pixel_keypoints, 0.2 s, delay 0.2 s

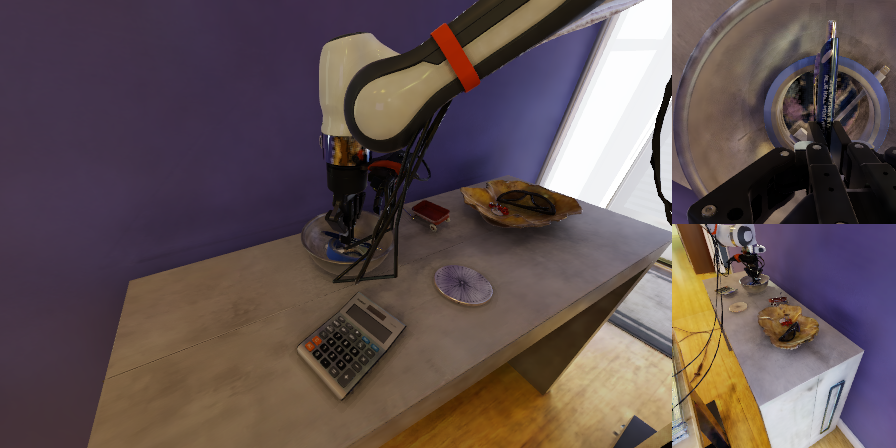R 24 27 555, 2 85 53, -48 48 -74, 11. Camera 382, -2 -84 -53

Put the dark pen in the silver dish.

R511441500514514494509523505
